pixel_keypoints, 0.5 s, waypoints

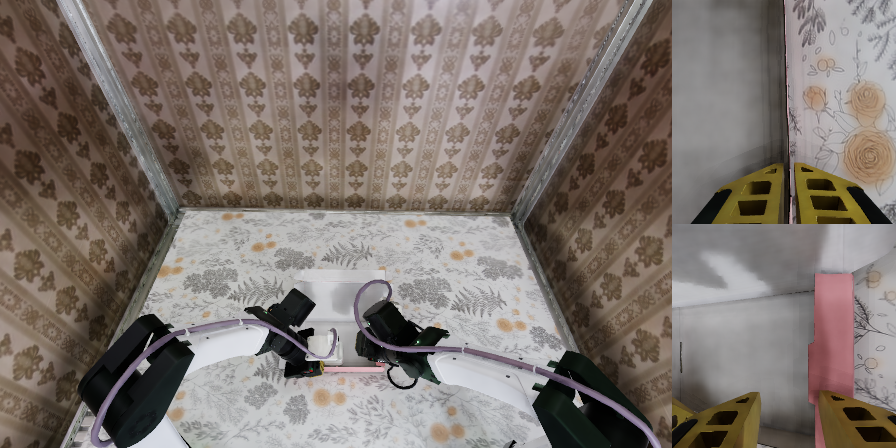R 83 280 821, -28 23 93, 95 23 23, 33. L -38 334 817, 50 62 61, -2 71 -71, 1. Camera 856, 0 -67 -74

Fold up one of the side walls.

R558689509526679509549685508 L455680501483717503484708497
